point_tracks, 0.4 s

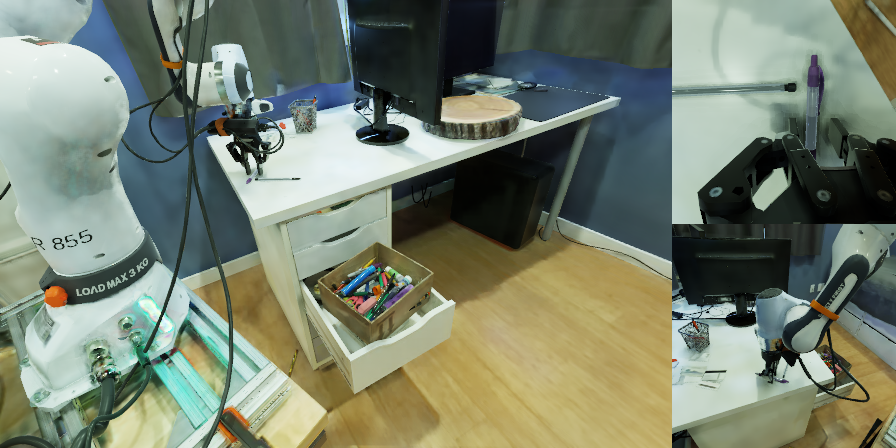R -253 -165 1018, 8 84 55, -98 -4 20, 36. Camera 432, -9 -82 -57
0: (245.7, 132.7, 0.953)
1: (262.9, 171.0, 1.013)
2: (246.1, 170.8, 1.024)

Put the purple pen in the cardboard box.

0: (246.1, 133.9, 0.957)
1: (263.1, 171.5, 1.019)
2: (247.5, 171.4, 1.030)
